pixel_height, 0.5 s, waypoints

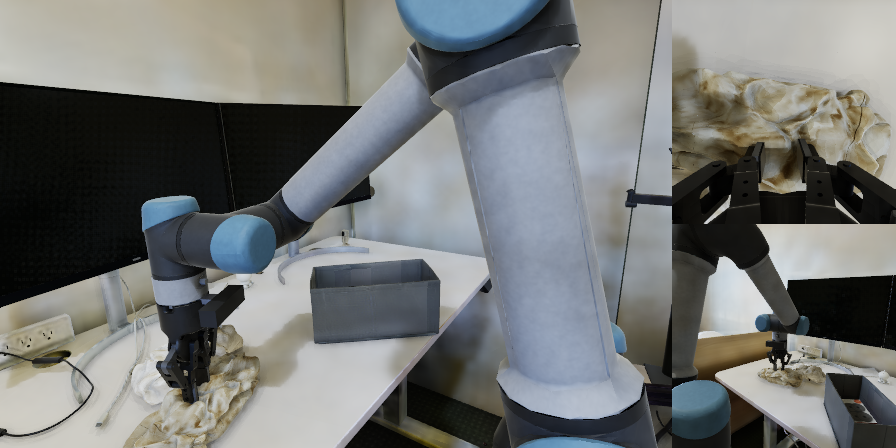R -243 376 512, 0 100 0, -18 0 -98, 28. Camera 441, -1 23 97, 100 5 0

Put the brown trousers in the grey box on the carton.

R198384065500500499472
